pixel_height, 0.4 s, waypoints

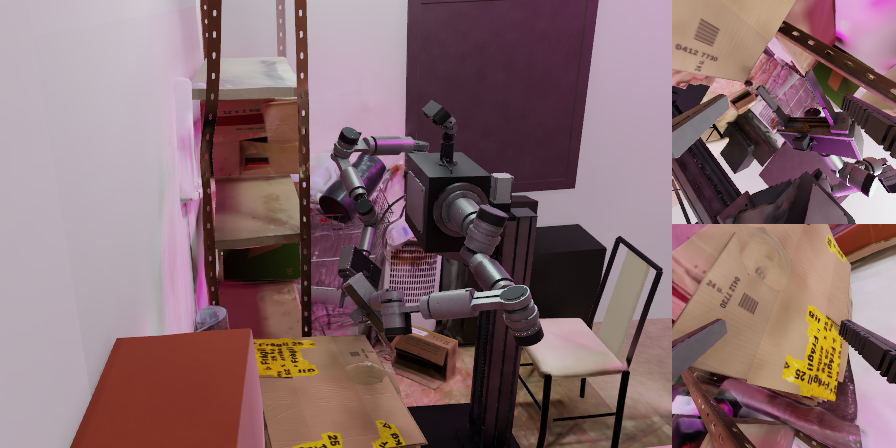R 45 852 1600, -21 63 -75, -58 -70 -42, 92. L 58 800 1514, -23 54 81, -63 -71 30, 92. Camera 1033, 0 34 94, 100 0 0

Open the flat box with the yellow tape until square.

R351311181 L374339143509474467500
